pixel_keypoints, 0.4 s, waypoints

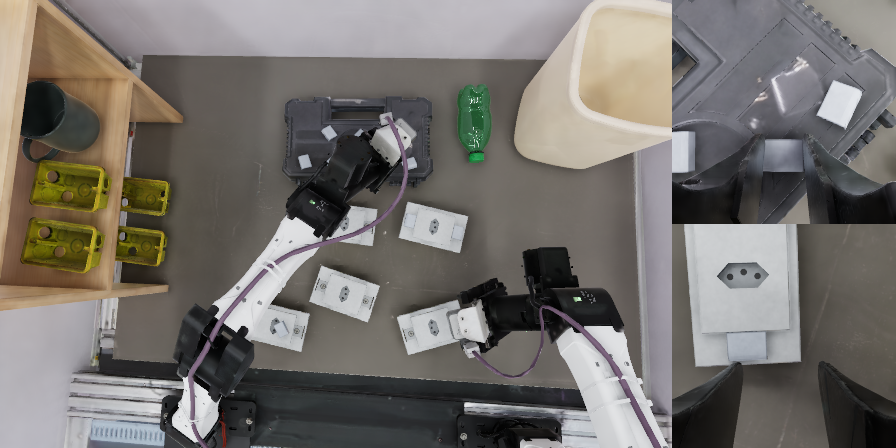R 244 162 749, -62 21 75, -25 -97 7, 50. L 99 -134 788, 63 -52 57, 69 72 -11, 26. Camera 861, -6 -11 -99

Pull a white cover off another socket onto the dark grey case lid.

R686635509630671501620621505 L511439503559412501536381504
